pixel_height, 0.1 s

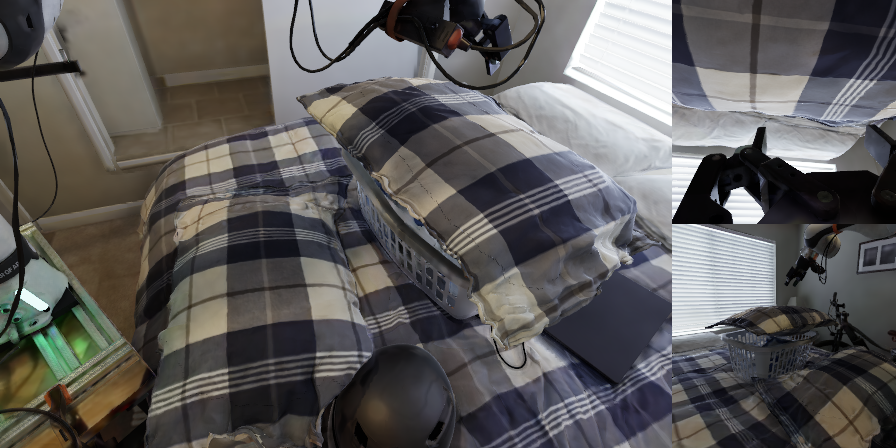R 234 214 623, 49 80 36, -59 -1 81, 88. Camera 721, 1 69 72, 100 -2 0

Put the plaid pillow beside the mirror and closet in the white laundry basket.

R470063505500500500501
